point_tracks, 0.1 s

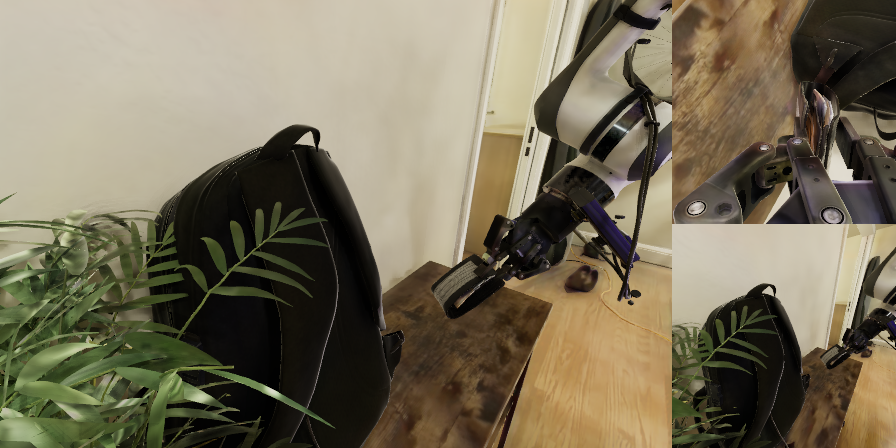R 261 89 571, -69 71 15, -72 -64 -28, 28. Camera 502, 2 -93 -37
0: (541.5, 226.1, 0.554)
1: (495.5, 283.6, 0.578)
2: (479.2, 267.3, 0.565)

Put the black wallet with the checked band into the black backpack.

0: (540.5, 175.7, 0.525)
1: (489.2, 235.0, 0.553)
2: (480.9, 227.7, 0.549)
